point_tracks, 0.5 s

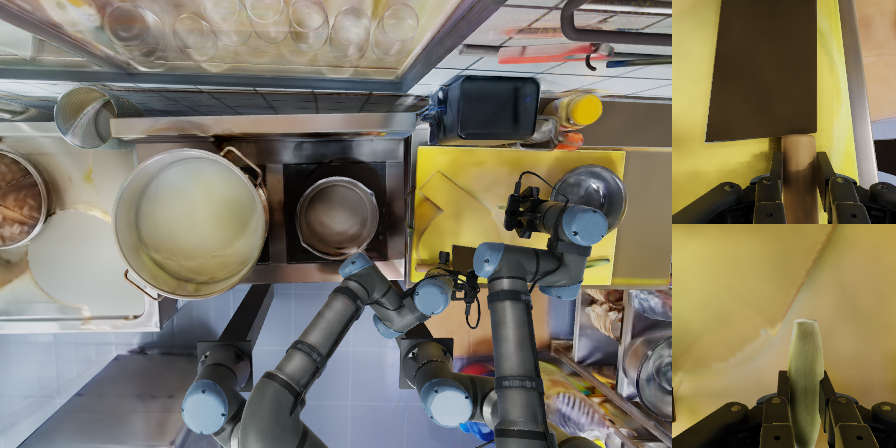R 484 -39 1095, -3 -14 99, 12 -98 -13, 20. L 315 133 1174, 35 -10 93, -9 99 13, 25. Camera 1173, 3 14 -99
0: (537.7, 214.7, 0.976)
1: (513.3, 216.8, 1.098)
2: (515.9, 202.3, 1.092)
10: (440.1, 278.9, 1.062)
11: (443.6, 277.1, 1.177)
12: (445.5, 262.2, 1.171)

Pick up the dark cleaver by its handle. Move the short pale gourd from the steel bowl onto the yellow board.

0: (517.9, 213.2, 1.037)
1: (497.5, 212.0, 1.157)
2: (498.5, 204.9, 1.154)
10: (440.0, 278.9, 1.062)
11: (444.1, 273.0, 1.176)
12: (444.9, 266.3, 1.173)
